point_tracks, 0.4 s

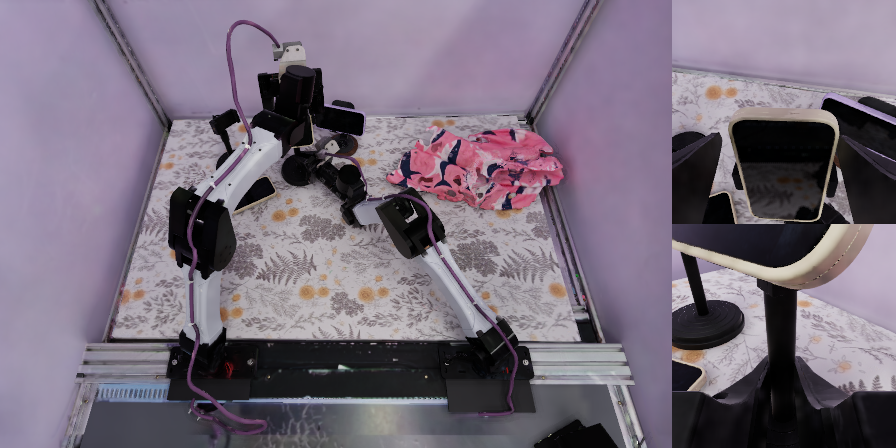R -107 -192 1137, -74 -66 13, 66 -66 36, 17. L -105 -305 969, -14 -66 73, 99 -13 8, 86. Camera 955, -3 -50 -87
0: (329.4, 183.3, 1.121)
1: (293.4, 159.6, 1.131)
2: (302.6, 151.6, 1.144)
10: (295.6, 120.4, 0.881)
11: (314.0, 94.3, 0.974)
12: (269.7, 98.8, 0.965)

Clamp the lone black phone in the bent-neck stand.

0: (329.4, 184.6, 1.125)
1: (295.8, 159.2, 1.139)
2: (300.8, 155.0, 1.147)
10: (293.5, 124.4, 0.845)
11: (313.4, 97.7, 0.938)
12: (267.4, 102.1, 0.930)
